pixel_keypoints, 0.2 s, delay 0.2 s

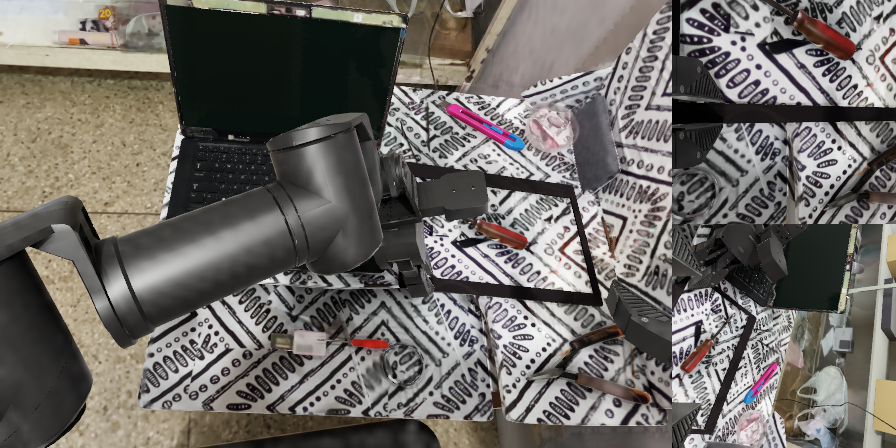R 307 40 442, -37 -46 81, 92 -29 26, 108. L 130 81 650, 37 49 79, -4 86 -51, 21. Camera 685, 11 -43 -90

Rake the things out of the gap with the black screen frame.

L569526505588589513588570496
